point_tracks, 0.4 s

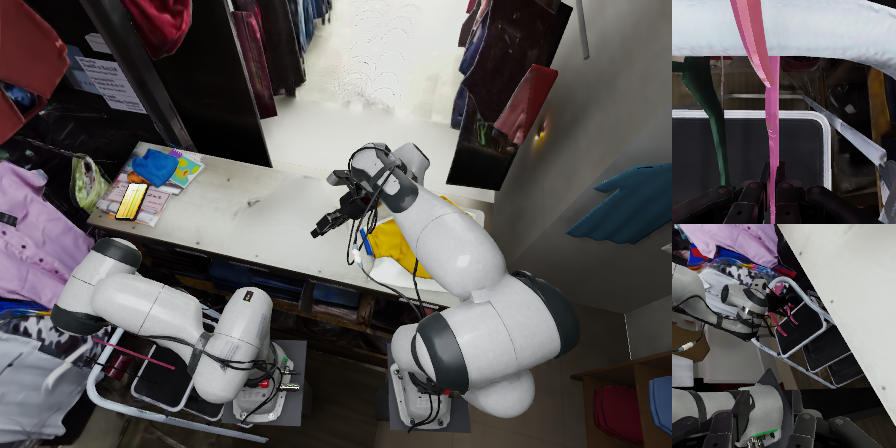R -48 24 1016, -71 54 46, 47 -13 88, 39. L -669 377 1404, -22 41 89, 31 -83 46, 8. Camera 1184, -1 -50 -87
0: (350.1, 208.2, 0.961)
1: (313.4, 234.0, 0.990)
2: (324.2, 230.9, 1.042)
10: (155.6, 316.1, 1.298)
11: (164.4, 318.5, 1.411)
12: (160.6, 325.4, 1.398)

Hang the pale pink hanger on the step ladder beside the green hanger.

0: (350.2, 208.3, 0.961)
1: (313.5, 234.1, 0.990)
2: (324.3, 231.0, 1.042)
10: (158.9, 319.0, 1.330)
11: (166.3, 322.2, 1.440)
12: (163.6, 327.1, 1.431)
